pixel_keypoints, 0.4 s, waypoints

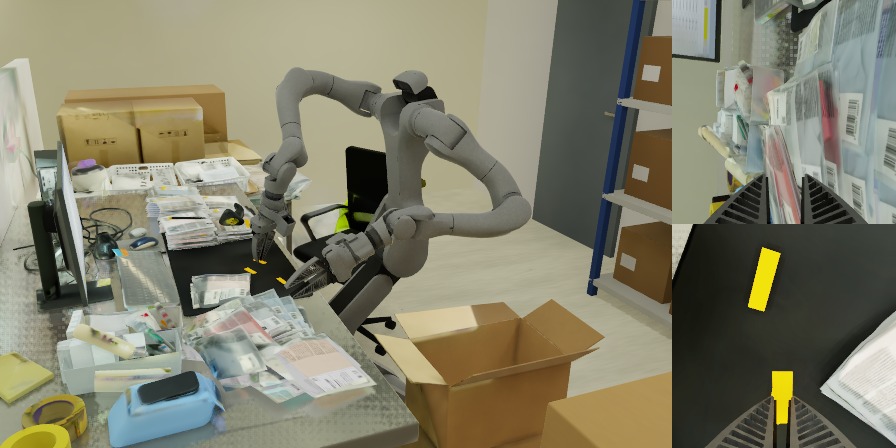R -250 107 1944, -26 81 53, -63 27 -72, 9. L -114 172 1586, -85 52 -14, 39 77 50, 25. Base. Camera 841, 0 -94 -34

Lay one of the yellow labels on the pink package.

R413510481404556473401559475 L495561500462607501452585499 B500500500
